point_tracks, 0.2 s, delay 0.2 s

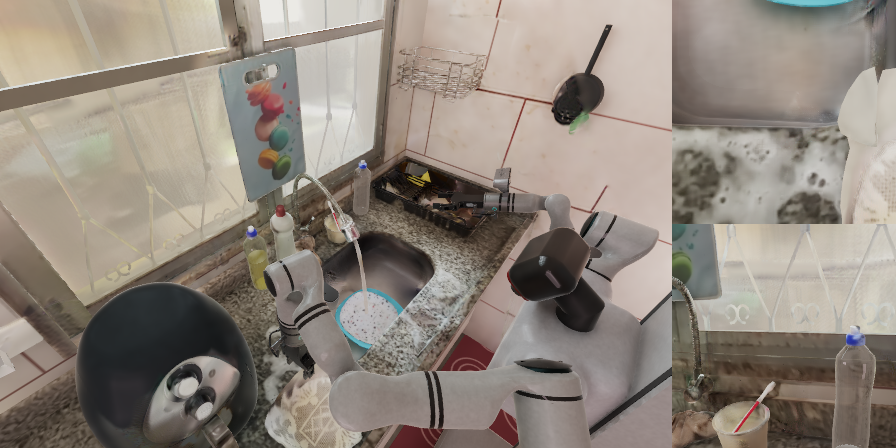R 344 -78 1078, -86 -7 51, 46 -55 70, 64. L -87 326 753, -3 75 66, 76 44 -48, 48. Camera 819, 0 -77 -63
0: (479.4, 201.6, 1.017)
1: (437.0, 207.1, 1.049)
2: (443.0, 194.3, 1.108)
10: (295.6, 338.1, 0.674)
11: (309.2, 375.2, 0.736)
12: (288.2, 356.0, 0.769)

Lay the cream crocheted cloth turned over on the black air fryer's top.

10: (297.9, 348.1, 0.699)
11: (304.3, 377.7, 0.770)
12: (296.3, 370.5, 0.783)
